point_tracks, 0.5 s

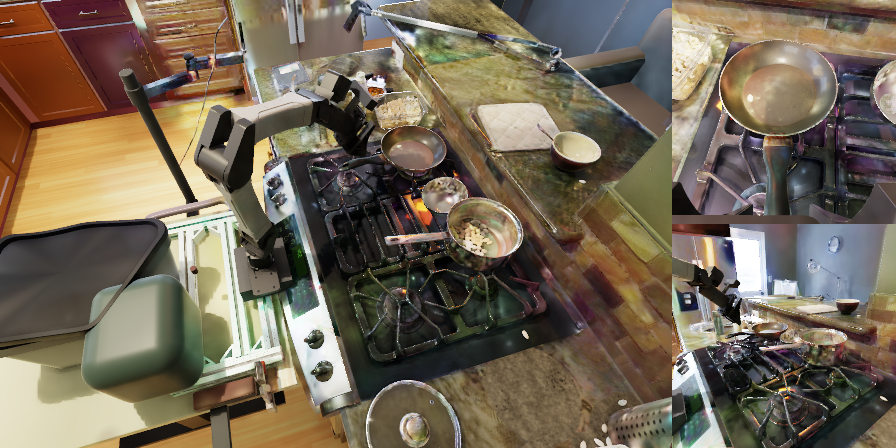R 62 -210 1012, 68 16 71, 41 73 -55, 49. Camera 865, 0 -58 -81
0: (328.3, 134.7, 0.926)
1: (352.8, 141.5, 1.031)
2: (363.7, 156.7, 0.993)

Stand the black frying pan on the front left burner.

0: (335.2, 148.1, 0.980)
1: (361.6, 148.0, 1.075)
2: (372.3, 163.0, 1.037)
